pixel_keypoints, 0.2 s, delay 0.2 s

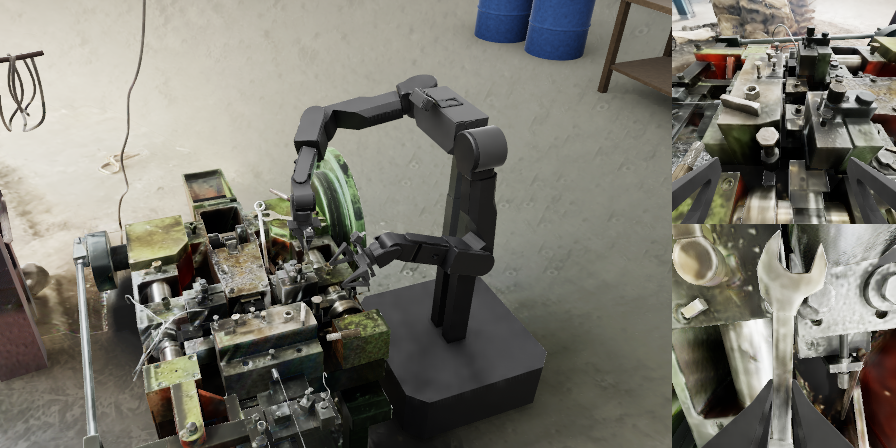R -99 76 1908, 3 91 42, -98 11 -19, 13. L 9 142 1705, -88 47 -8, -36 -54 76, 100. Camera 1155, 0 -83 -56

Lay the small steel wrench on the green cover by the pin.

R468483500473533499467534501 L539544500497556498510591502
